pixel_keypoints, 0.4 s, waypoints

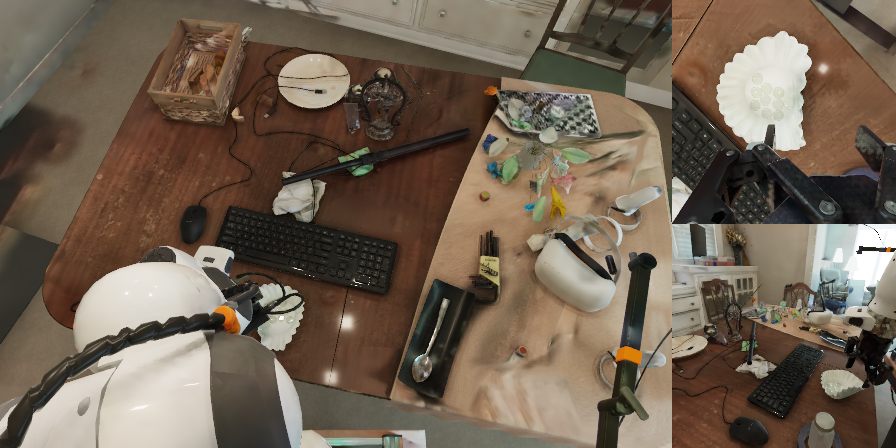R -205 193 968, 16 39 91, -84 54 -8, 75. Camera 1071, 0 -45 -89

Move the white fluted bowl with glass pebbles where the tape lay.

R389623498429620500389659499
